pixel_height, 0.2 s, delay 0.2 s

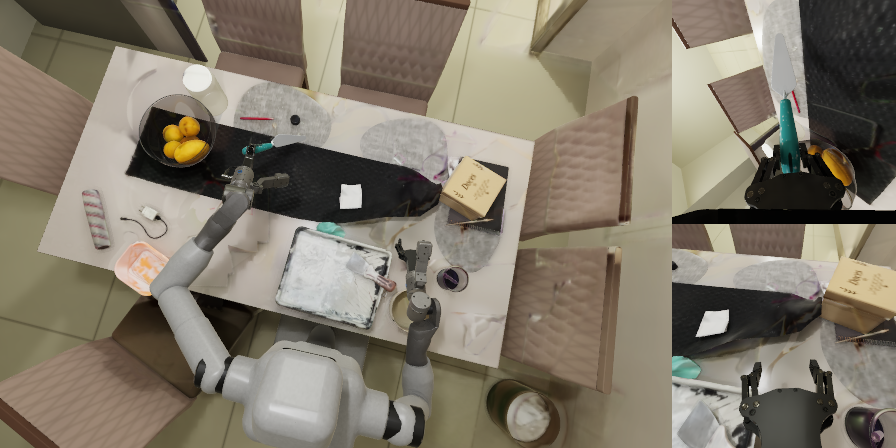R 258 1196 133, 8 59 80, 100 -2 -8, 72. L -278 1113 431, -2 64 77, -28 73 -62, 29. Camera 1354, 0 99 16, 100 0 0

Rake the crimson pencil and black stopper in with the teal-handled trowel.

L261138260509516530471
